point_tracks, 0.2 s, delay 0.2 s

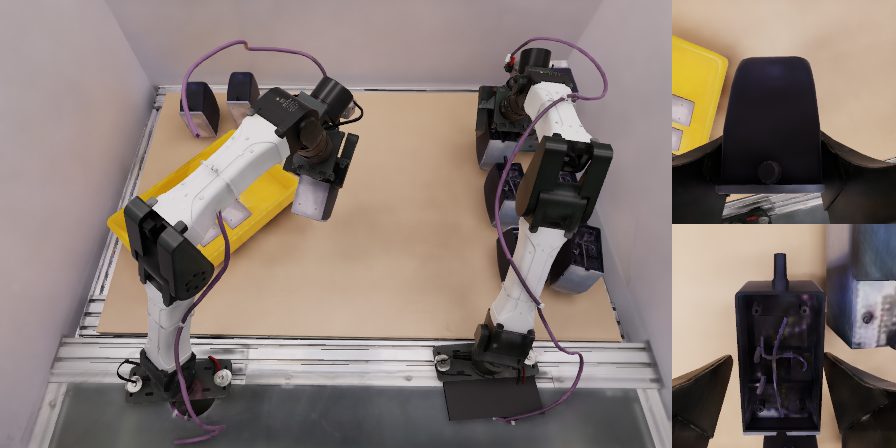R 393 -228 970, 6 -5 100, 99 8 -5, 85. L -30 -93 787, 17 7 98, 93 30 -18, 62. Camera 842, -1 -47 -88
0: (515.8, 121.1, 0.850)
1: (474.9, 129.6, 0.973)
2: (518.3, 132.7, 0.967)
10: (306.5, 164.1, 0.669)
11: (340.4, 183.0, 0.780)
12: (302.2, 171.3, 0.795)

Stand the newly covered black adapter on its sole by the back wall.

0: (515.7, 121.5, 0.852)
1: (475.2, 129.9, 0.975)
2: (518.0, 133.0, 0.969)
10: (278.1, 90.9, 0.664)
11: (314.0, 84.5, 0.765)
12: (284.2, 80.8, 0.773)
